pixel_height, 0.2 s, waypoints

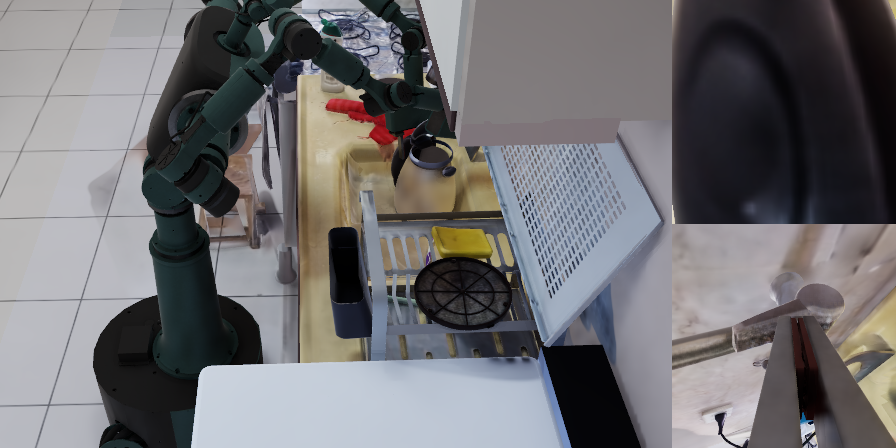R 342 1027 1630, 74 45 50, -37 89 -26, 0. L 205 1211 1733, 9 97 -24, 91 2 41, 79. Base. Head 20 49. Camera 1270, 0 64 77, 100 0 0

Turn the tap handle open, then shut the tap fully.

R489109245500500500500 L417150059500499499501 B500500500 E499499
